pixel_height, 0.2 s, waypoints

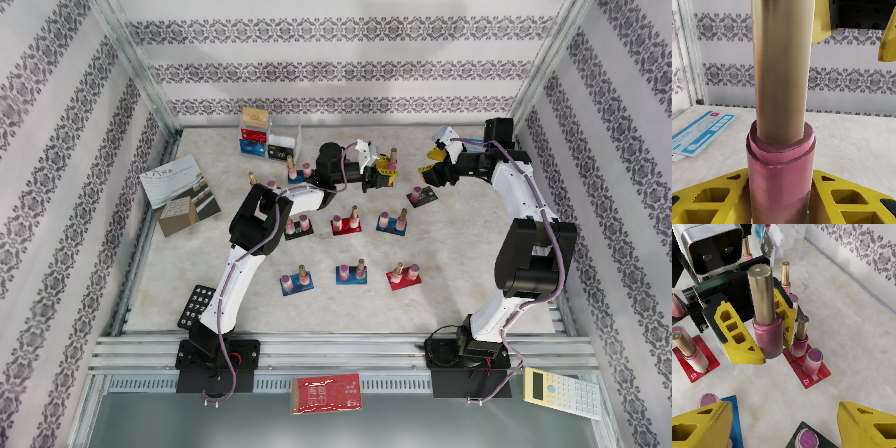R 218 747 601, -74 50 44, 51 -1 86, 51. L 142 809 632, 100 0 9, 9 -1 -100, 24. Camera 957, -1 87 50, 100 2 0

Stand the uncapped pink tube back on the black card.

R424154263498505499499 L393169148500500500476
